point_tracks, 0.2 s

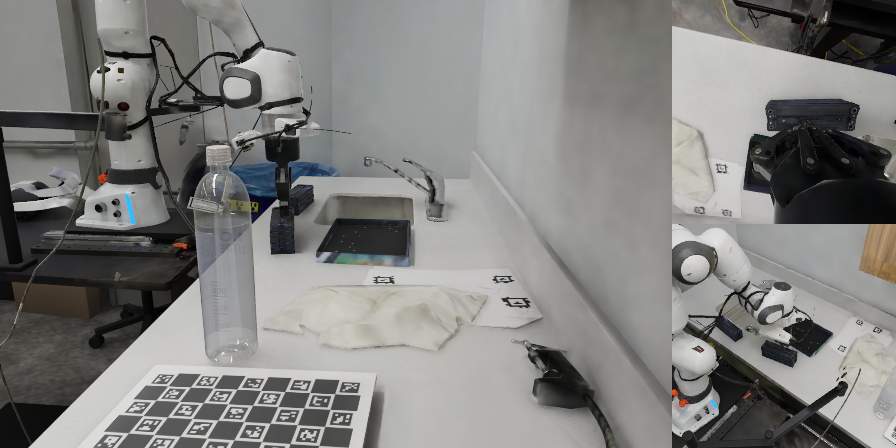R -116 -30 1204, 0 96 27, -7 -27 96, 3. Camera 387, -1 -96 -28
0: (283.0, 157.2, 1.172)
1: (284.1, 211.8, 1.193)
2: (284.4, 209.2, 1.215)

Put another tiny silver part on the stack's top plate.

0: (282.2, 155.0, 1.171)
1: (283.6, 209.4, 1.194)
2: (283.8, 207.2, 1.213)
